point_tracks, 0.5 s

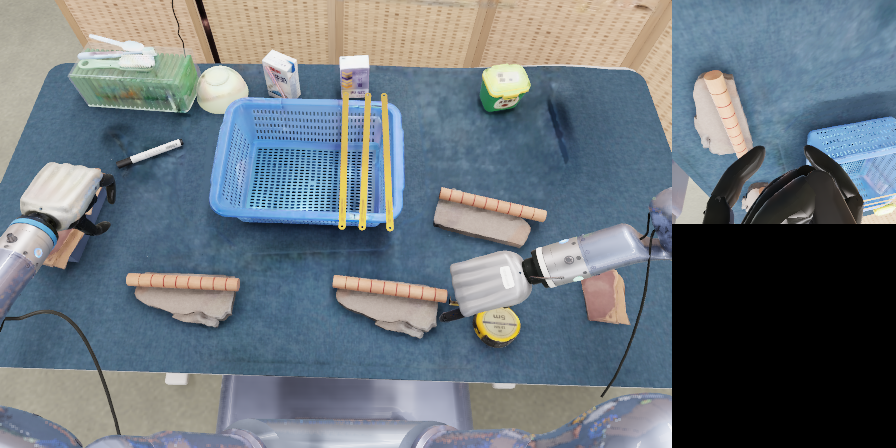R 232 140 769, 19 71 68, -97 25 1, 89, tips -37 79 129, -49 152 135, -46 76 90, -56 72 72, -63 75 50. L -372 -18 766, 45 30 84, 10 -95 29, 32, tips 22 94 113, 47 121 135, 39 78 83, 46 78 64, 56 80 46. Camera 826, -2 -46 -89
0: (478.2, 261.1, 0.688)
1: (509.3, 300.9, 0.769)
2: (444.8, 317.4, 0.770)
3: (-0.037, 0.079, 0.129)
4: (-0.049, 0.152, 0.135)
5: (-0.046, 0.076, 0.090)
6: (-0.056, 0.072, 0.072)
7: (-0.063, 0.075, 0.050)
10: (36.0, 185.5, 0.665)
11: (112.1, 198.0, 0.773)
12: (104.6, 227.8, 0.758)
13: (0.022, 0.094, 0.113)
14: (0.047, 0.121, 0.135)
15: (0.039, 0.078, 0.083)
16: (0.046, 0.078, 0.064)
17: (0.056, 0.080, 0.046)

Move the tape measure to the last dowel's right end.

0: (528.6, 268.1, 0.688)
1: (543.1, 321.5, 0.765)
2: (470.9, 314.1, 0.773)
3: (-0.037, 0.080, 0.129)
10: (36.2, 185.6, 0.665)
11: (112.6, 196.9, 0.774)
12: (104.4, 229.1, 0.758)
14: (0.047, 0.120, 0.135)
